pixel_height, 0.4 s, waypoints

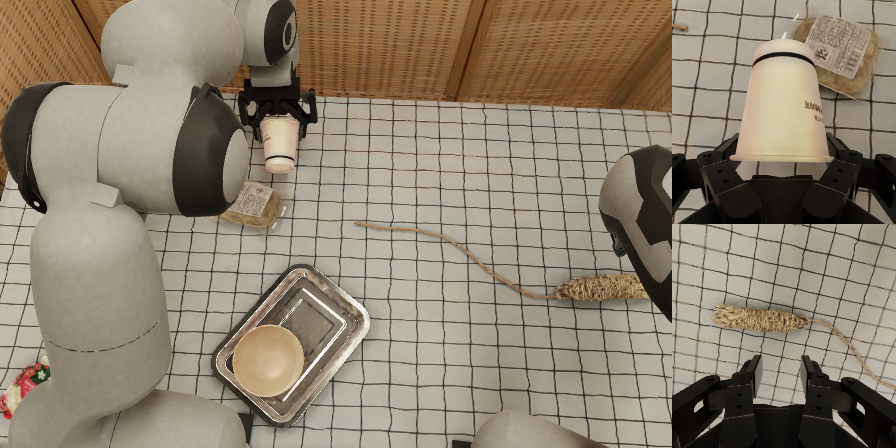R 440 805 302, 0 100 0, -99 0 -14, 35. L -104 955 577, 1 93 -37, -100 0 -4, 68. Camera 1025, 0 92 38, 100 0 0

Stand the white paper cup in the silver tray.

R637245220500500500499 L279132168536466506501
